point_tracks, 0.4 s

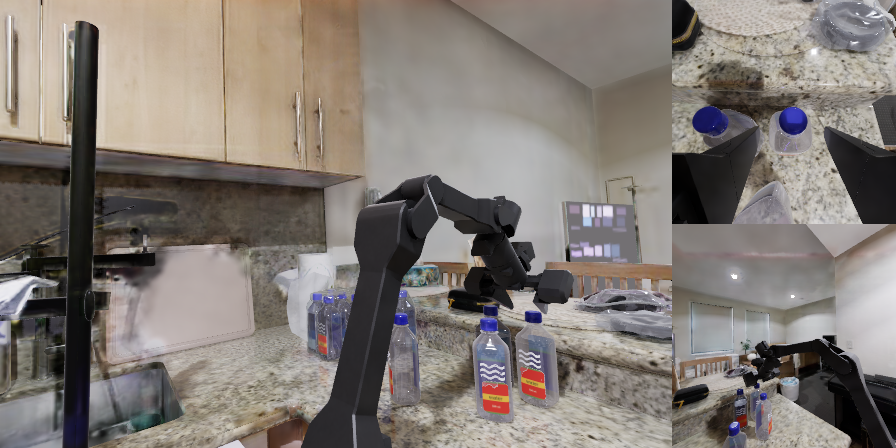R 386 168 656, 57 74 36, 59 -7 -80, 60. Camera 344, -4 -100 5
0: (503.4, 265.7, 0.614)
1: (506.3, 304.2, 0.689)
2: (548.5, 309.6, 0.624)

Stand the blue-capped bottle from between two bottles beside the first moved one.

0: (466.8, 254.7, 0.575)
1: (474.3, 296.7, 0.650)
2: (515.5, 301.5, 0.585)
